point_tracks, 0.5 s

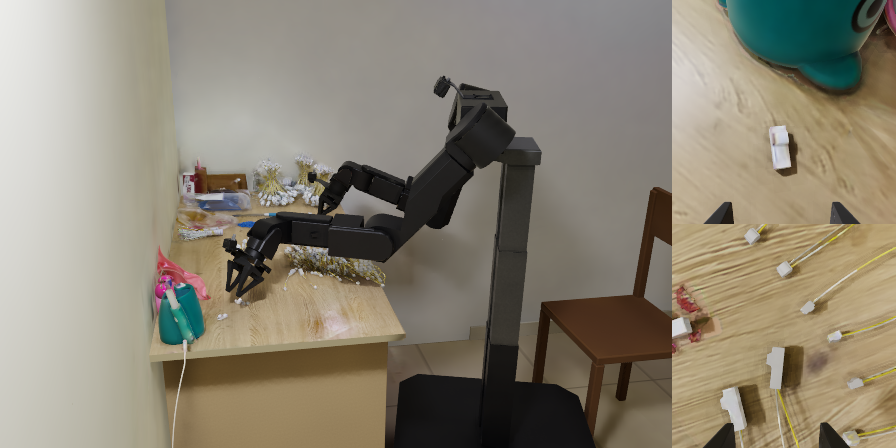R -47 -39 2220, -50 77 39, 20 -33 92, 35. L -257 167 1684, -47 86 -21, -72 -23 65, 39. Camera 798, 0 -94 -34
0: (340.0, 183.8, 2.173)
1: (320.1, 215.0, 2.195)
2: (323.6, 209.8, 2.245)
10: (258.0, 248.9, 1.710)
11: (227.5, 286.5, 1.703)
12: (242.1, 293.4, 1.664)

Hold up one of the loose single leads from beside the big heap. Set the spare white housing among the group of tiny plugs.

0: (334.6, 187.2, 2.182)
1: (315.9, 218.5, 2.207)
2: (320.0, 213.7, 2.254)
10: (246.8, 254.0, 1.690)
11: (217.4, 293.6, 1.683)
12: (235.0, 300.6, 1.644)
